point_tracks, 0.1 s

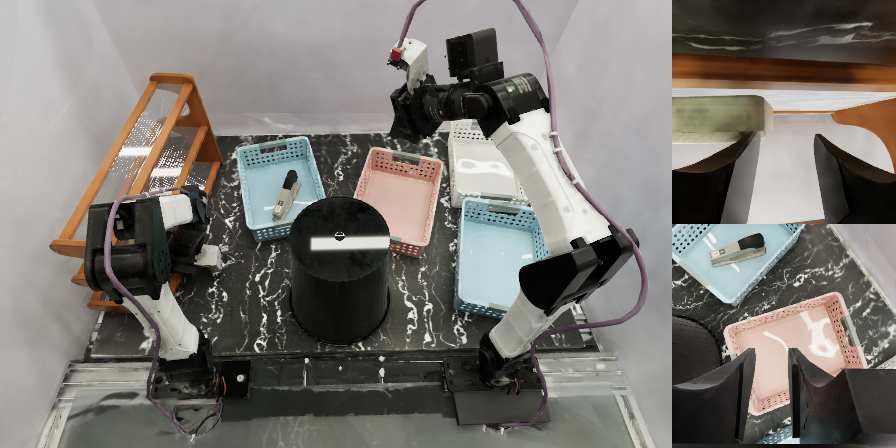R 119 -189 738, -63 -14 77, 59 -73 35, 27. L -438 92 927, -56 54 63, 12 81 -58, 41. Camera 864, -1 -57 -82
0: (452.0, 121.3, 0.646)
1: (391.7, 133.2, 0.730)
2: (404.7, 117.7, 0.746)
10: (167.9, 236.5, 0.851)
11: (151.9, 273.5, 0.909)
12: (155.8, 251.6, 0.945)

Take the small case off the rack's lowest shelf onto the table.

0: (452.0, 121.2, 0.646)
1: (391.8, 133.0, 0.730)
2: (404.7, 117.7, 0.746)
10: (167.9, 236.4, 0.852)
11: (151.6, 275.3, 0.907)
12: (156.1, 249.7, 0.948)
